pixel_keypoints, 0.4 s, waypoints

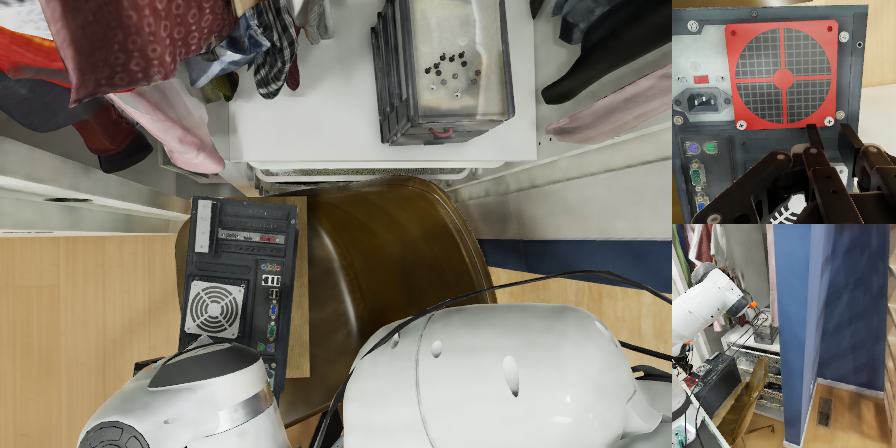R -219 214 773, -8 3 100, -99 -11 -8, 21. Camera 731, 8 -2 -100

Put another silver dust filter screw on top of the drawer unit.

R340734531370703526347700527
